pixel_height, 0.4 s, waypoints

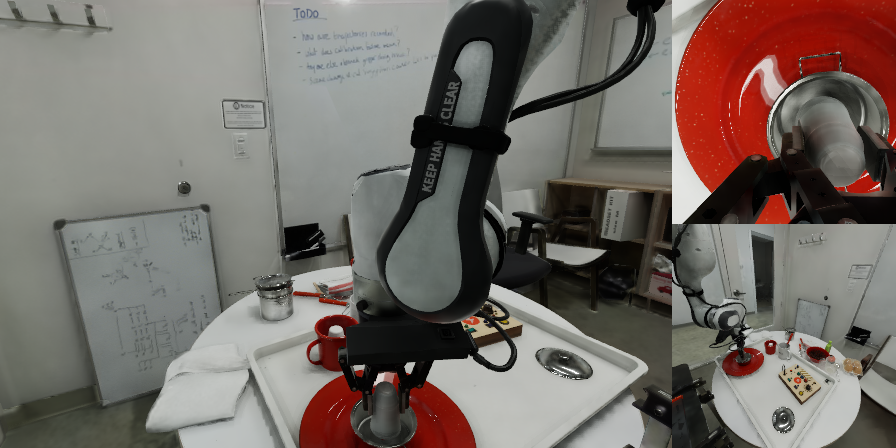R 59 375 397, 1 100 0, -100 1 -2, 39. Camera 450, -1 25 97, 100 4 0

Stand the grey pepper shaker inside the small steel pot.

R384405070500500501461
